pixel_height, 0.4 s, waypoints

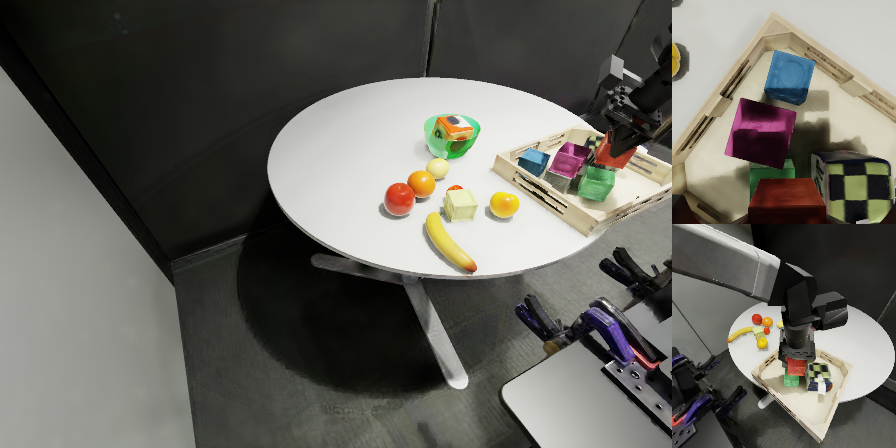R 582 432 617, -31 92 23, 51 -4 86, 50. Camera 559, -6 71 70, 100 8 0

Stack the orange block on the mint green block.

R610161096494501502458
